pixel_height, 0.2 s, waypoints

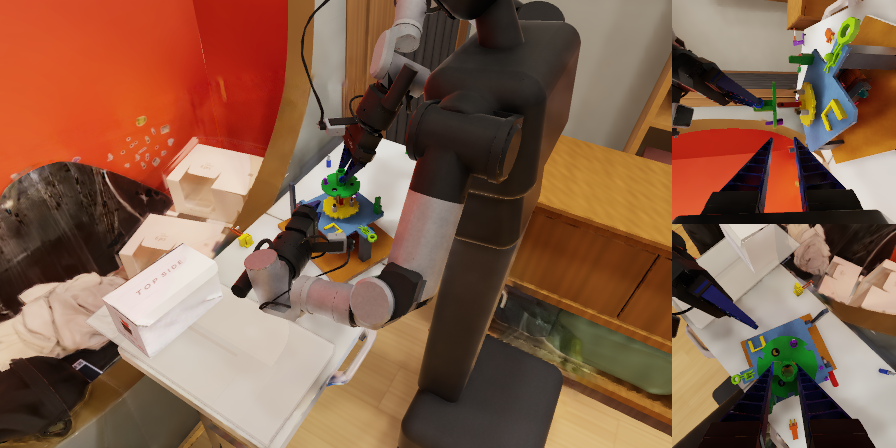R 14 712 942, -49 86 -15, -28 0 96, 33. L -41 754 863, 37 12 92, 0 99 -13, 33. Camera 942, 0 68 73, 100 0 0

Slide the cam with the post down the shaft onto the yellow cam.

R342177224500500500467 L319209188500500500499
